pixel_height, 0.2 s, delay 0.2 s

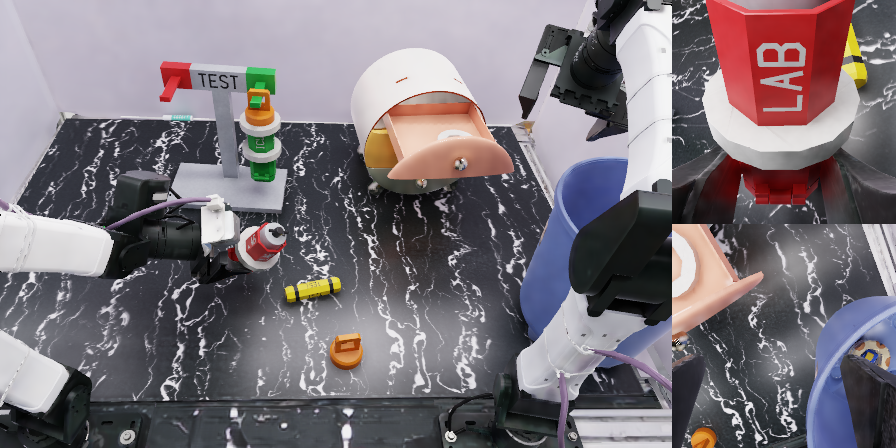R 344 379 591, 19 78 59, 93 5 -37, 86. L -113 622 517, 90 35 26, 13 35 -93, 46. Camera 708, 4 72 69, 100 -6 0

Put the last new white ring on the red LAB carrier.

R523108309498491498501 L245254086500500500454
